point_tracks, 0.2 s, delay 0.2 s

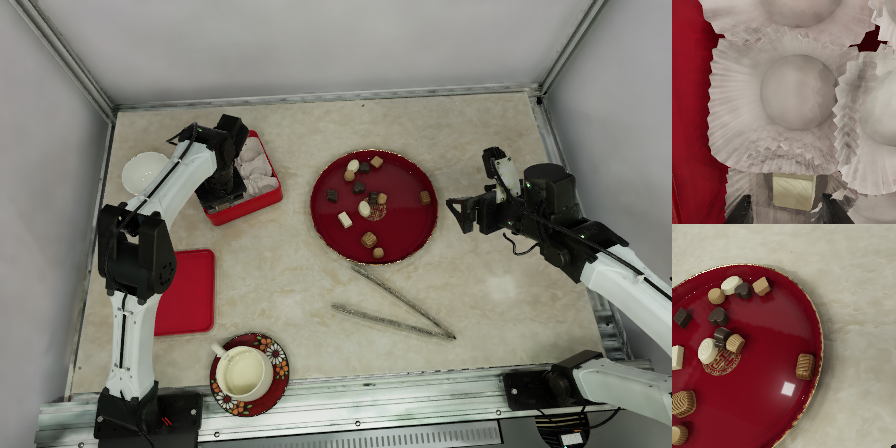R 263 -52 832, -44 -33 83, 89 -30 35, 90. L -268 -49 990, -21 38 90, 86 -36 35, 36. Camera 927, 0 -40 -92
0: (520.9, 216.6, 0.732)
1: (448.9, 205.3, 0.813)
2: (492.8, 189.4, 0.852)
10: (218.1, 178.0, 0.882)
11: (231.7, 198.6, 1.000)
12: (208.6, 206.9, 0.980)

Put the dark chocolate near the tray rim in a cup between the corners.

0: (521.0, 216.5, 0.732)
1: (448.9, 205.2, 0.813)
2: (492.8, 189.3, 0.851)
10: (207.7, 164.2, 0.817)
11: (223.9, 186.5, 0.936)
12: (199.6, 195.1, 0.918)
